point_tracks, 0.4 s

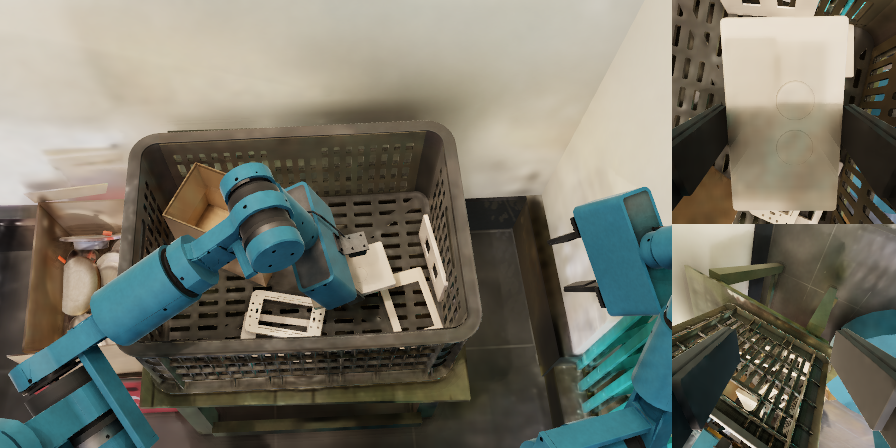R 310 52 914, -32 15 94, 32 95 -4, 58. L 14 69 963, 36 36 86, 26 84 -47, 71. Camera 1542, 0 -46 -89
0: (633.1, 253.3, 0.801)
1: (558.3, 235.2, 0.915)
2: (577.7, 290.8, 0.912)
10: (313.4, 244.3, 0.860)
11: (355.2, 302.0, 0.942)
12: (337.6, 245.2, 0.985)

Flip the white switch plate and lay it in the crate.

0: (601.4, 227.2, 0.772)
1: (514.9, 212.5, 0.875)
2: (528.7, 272.1, 0.870)
10: (279.6, 219.6, 0.802)
11: (346.8, 271.5, 0.874)
12: (333.0, 220.7, 0.911)
